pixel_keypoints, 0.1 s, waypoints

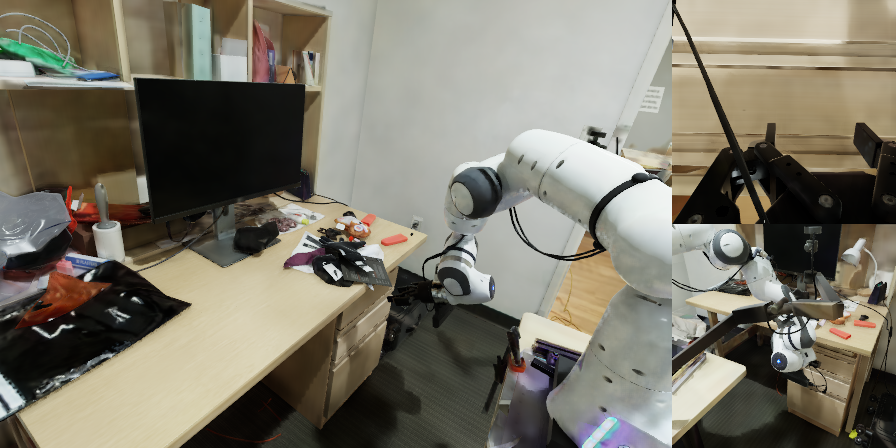R 207 251 1263, -72 20 67, -61 28 -74, 72. Camera 590, 10 -90 -42

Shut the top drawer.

done
